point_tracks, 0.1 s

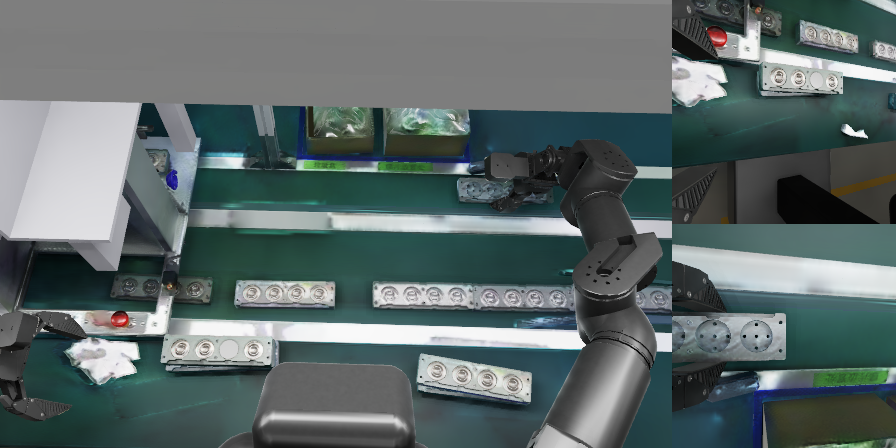R 354 -73 1297, -23 19 95, 1 -98 20, 54. L -423 250 980, 50 40 76, -4 89 -45, 108. Camera 1155, -1 -45 -90
0: (525.4, 176.5, 1.183)
1: (496.7, 207.1, 1.290)
2: (495.4, 174.8, 1.304)
10: (16.8, 357.2, 0.888)
11: (73.9, 413.3, 0.952)
12: (91.4, 336.2, 1.009)

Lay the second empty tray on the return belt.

0: (525.7, 176.5, 1.183)
1: (496.8, 204.0, 1.291)
2: (495.8, 177.8, 1.303)
10: (16.9, 357.2, 0.888)
11: (73.9, 413.4, 0.951)
12: (91.4, 336.2, 1.009)
